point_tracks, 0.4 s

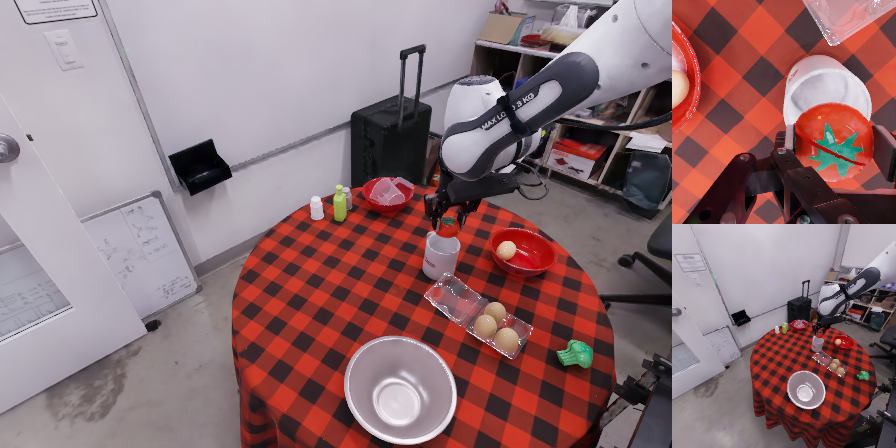R 270 3 878, 5 77 63, -98 15 -12, 57. Camera 719, -4 -78 -63
0: (455.9, 183.3, 0.802)
1: (462.8, 222.7, 0.882)
2: (432.8, 227.7, 0.874)

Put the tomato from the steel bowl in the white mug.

0: (456.2, 183.4, 0.798)
1: (455.2, 224.3, 0.876)
2: (440.7, 226.7, 0.872)
